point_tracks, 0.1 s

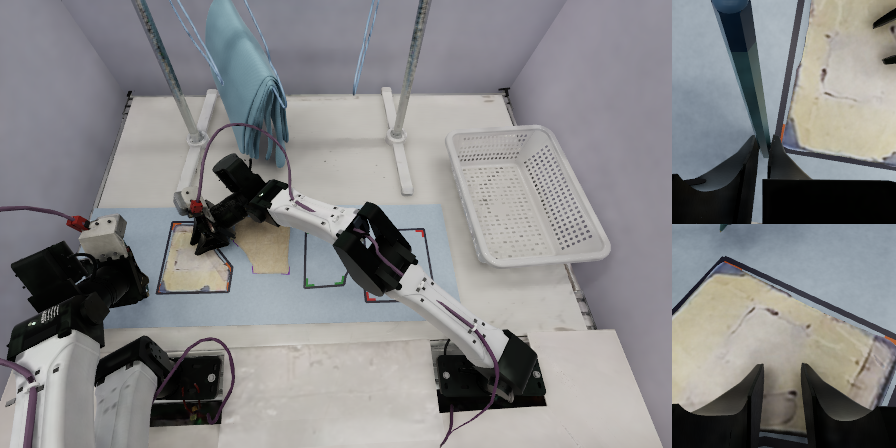R -312 48 714, -83 56 -2, -53 -77 35, 24. L -389 109 639, -15 -25 96, 98 -16 11, 7. Camera 692, 3 -44 -90
0: (241.0, 215.2, 0.717)
1: (199.9, 253.3, 0.707)
2: (192.5, 237.7, 0.722)
10: (109.1, 309.3, 0.524)
11: (147.7, 277.5, 0.641)
12: (133.6, 279.9, 0.638)

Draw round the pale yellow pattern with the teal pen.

0: (241.0, 215.2, 0.717)
1: (199.9, 253.3, 0.707)
2: (192.5, 237.6, 0.722)
10: (109.1, 309.3, 0.525)
11: (146.5, 278.1, 0.641)
12: (136.0, 279.9, 0.639)
